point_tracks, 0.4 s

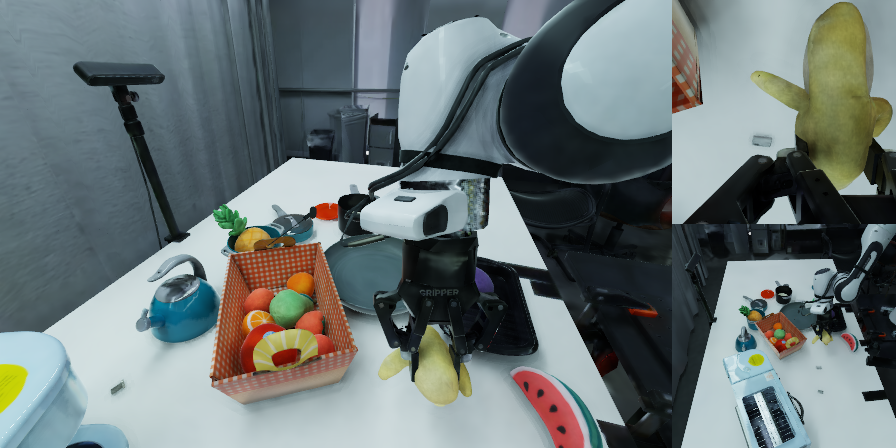R 112 166 334, 2 98 19, 100 0 -10, 40. Camera 427, 0 -87 -50
0: (438.3, 269.7, 0.311)
1: (406.8, 368.3, 0.337)
2: (461.1, 370.7, 0.331)

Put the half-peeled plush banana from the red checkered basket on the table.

0: (427.6, 303.0, 0.335)
1: (413.4, 393.7, 0.359)
2: (430.3, 394.8, 0.357)
